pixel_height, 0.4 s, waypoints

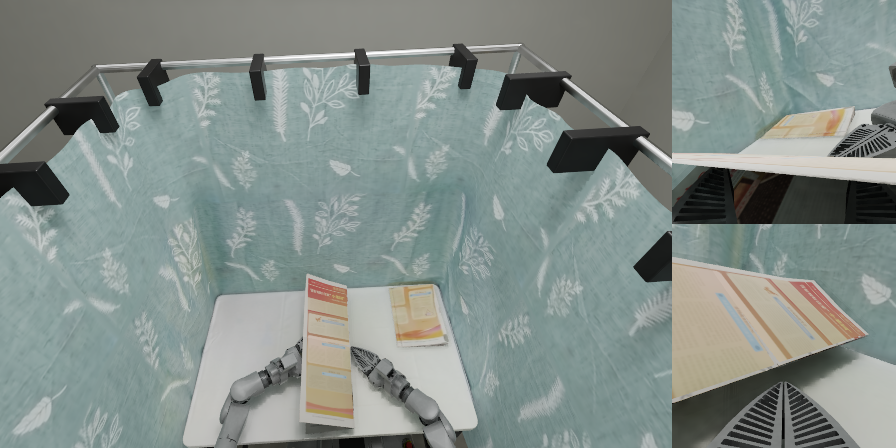R 37 1266 579, -68 20 71, 69 -14 71, 0. L -56 1212 581, 84 10 53, 49 26 -83, 119. Camera 1291, -2 71 70, 100 2 0

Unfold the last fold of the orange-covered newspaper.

R347350040500500500500 L326342098500500498501
